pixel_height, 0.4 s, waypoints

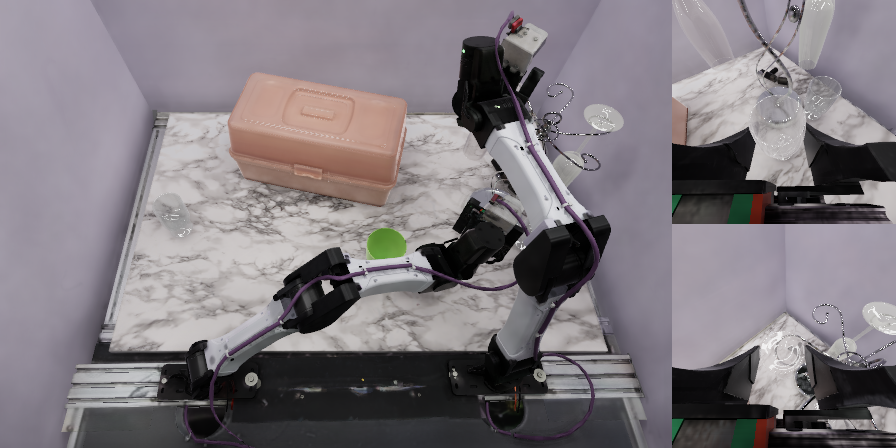R 356 604 675, 67 21 71, 73 1 -69, 68. L 361 820 480, 60 18 78, 79 1 -61, 69. Camera 955, 1 87 50, 100 -2 0

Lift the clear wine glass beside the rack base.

R507086350498500499511 L495215165497500495459
